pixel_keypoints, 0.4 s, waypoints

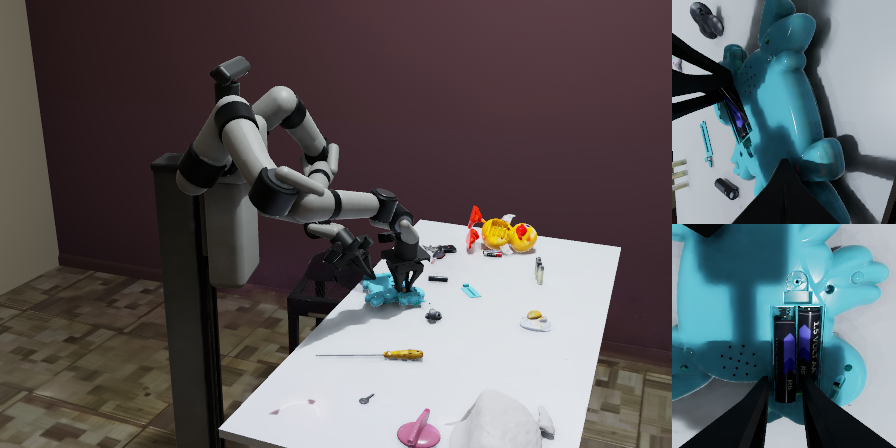R 160 150 1826, -4 89 46, 92 -15 36, 21. L 89 128 1896, 62 75 -22, -64 65 41, 0. Base. Camera 807, 0 -94 -34

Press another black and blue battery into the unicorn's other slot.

R570528499560595500573592498 L506523500532582502537574501 B500500500
